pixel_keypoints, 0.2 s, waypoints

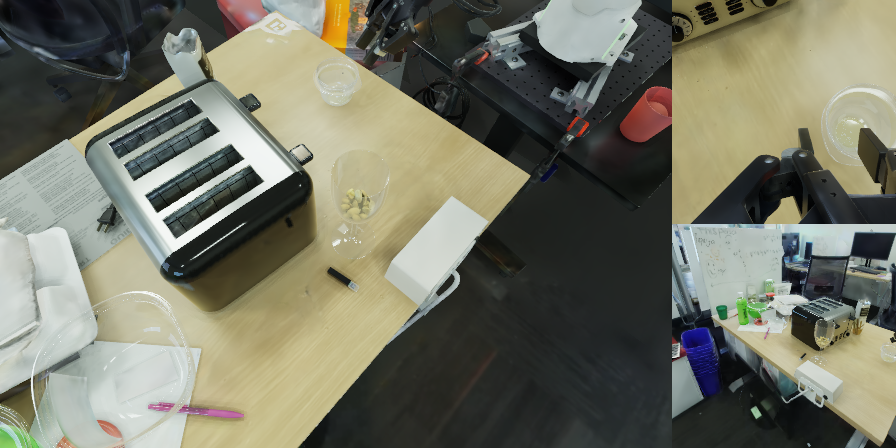R 55 -311 694, -55 52 65, -28 -85 45, 39. Camera 632, 1 -46 -89

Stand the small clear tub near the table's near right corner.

R564163516526269515515234517
